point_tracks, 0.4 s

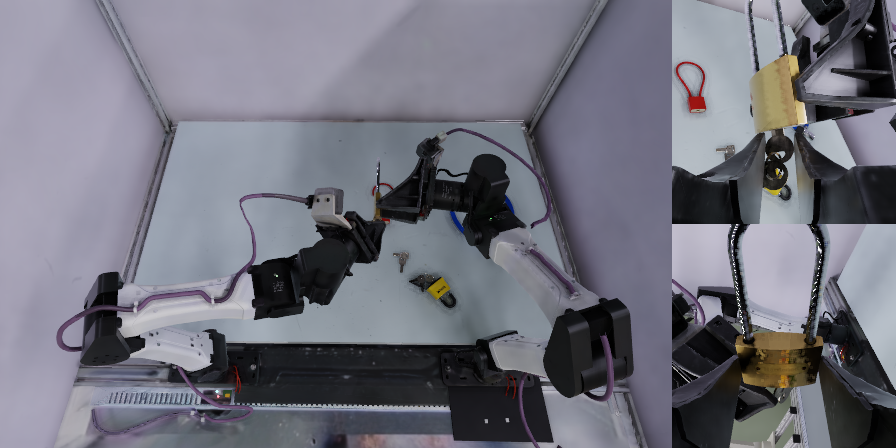R 89 -35 780, -99 -13 11, 8 25 97, 57. L 71 0 763, 46 -70 55, 76 0 -65, 20. Camera 966, 0 -51 -86
0: (446.4, 213.4, 0.766)
1: (383.3, 199.4, 0.742)
2: (381.9, 211.1, 0.817)
10: (345.1, 273.5, 0.697)
11: (382.7, 224.2, 0.750)
12: (365.3, 224.2, 0.776)

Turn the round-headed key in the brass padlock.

0: (446.4, 213.4, 0.767)
1: (383.0, 202.9, 0.763)
2: (382.3, 208.1, 0.798)
10: (345.3, 272.4, 0.697)
11: (386.3, 222.1, 0.743)
12: (362.3, 222.8, 0.780)
